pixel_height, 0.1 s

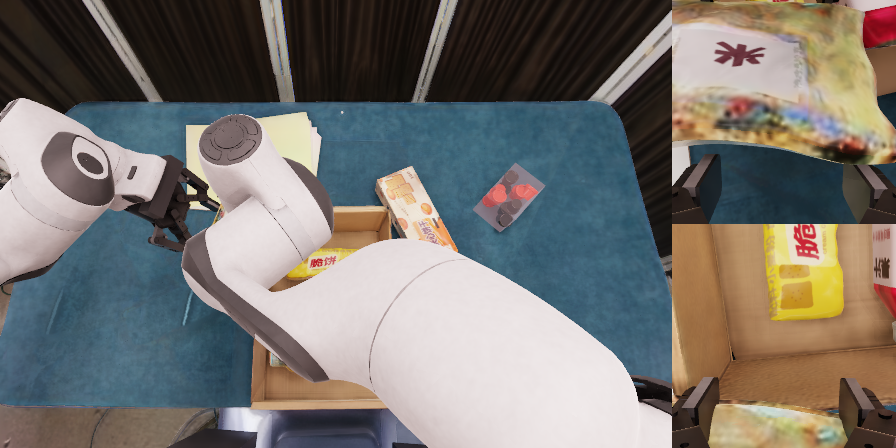R -111 711 226, -1 100 -1, -7 -1 -100, 60. L -224 705 241, 54 84 -12, -21 0 -98, 60. Camera 876, 1 94 33, 100 -1 0

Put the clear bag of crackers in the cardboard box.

R283238170501496502501 L228233173499496499501
